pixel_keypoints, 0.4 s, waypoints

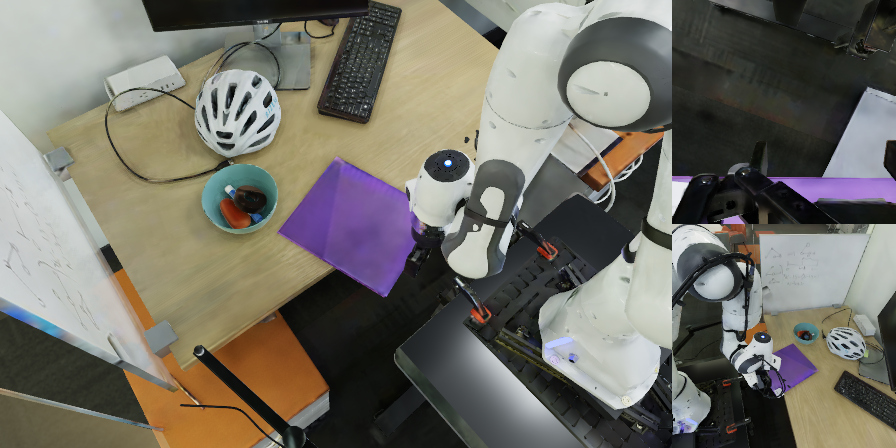R 194 74 1064, 5 50 87, -54 75 -40, 88. Camera 987, 1 -46 -89

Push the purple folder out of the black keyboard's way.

R579504521584515519563570520
